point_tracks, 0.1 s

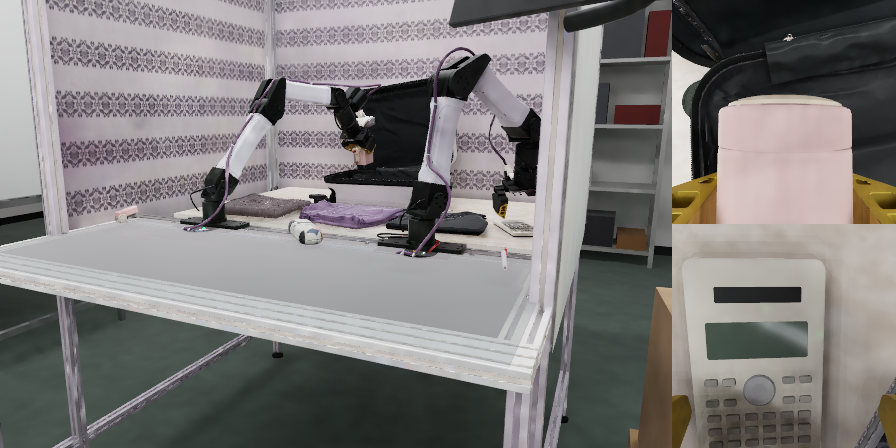R 498 -30 1471, 9 87 49, 100 -10 -1, 93. L 93 -255 1913, 40 61 68, 80 14 -59, 50. Camera 312, 0 -98 -20
0: (525.7, 171.8, 1.412)
1: (501.1, 215.0, 1.471)
2: (543.2, 210.9, 1.470)
10: (349.6, 125.3, 1.831)
11: (371.1, 151.3, 1.893)
12: (354.5, 150.1, 1.934)

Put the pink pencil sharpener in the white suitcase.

10: (354.1, 132.9, 1.850)
11: (373.4, 159.6, 1.911)
12: (359.6, 158.5, 1.946)
